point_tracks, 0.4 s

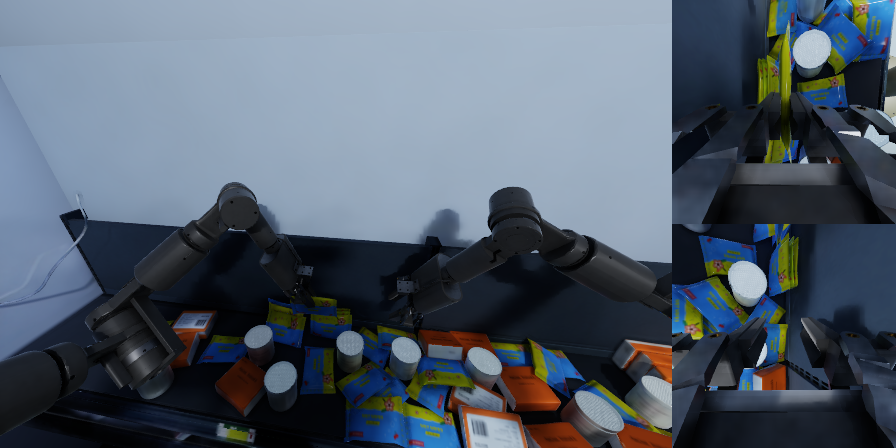R 151 212 587, -33 57 75, 12 -76 63, 38. L -70 206 625, 36 76 54, -13 62 -78, 8. Base. Camera 653, 1 -90 -44
0: (423.4, 290.1, 0.496)
1: (395.1, 318.4, 0.568)
2: (394.1, 295.8, 0.605)
10: (289.6, 270.9, 0.559)
11: (309.1, 303.8, 0.614)
12: (311.3, 294.9, 0.636)
base: (0.000, 0.000, 0.000)

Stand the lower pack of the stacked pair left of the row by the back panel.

0: (423.4, 290.1, 0.497)
1: (395.2, 318.7, 0.568)
2: (394.1, 295.5, 0.606)
10: (296.5, 275.3, 0.564)
11: (315.5, 306.6, 0.620)
12: (317.1, 299.5, 0.638)
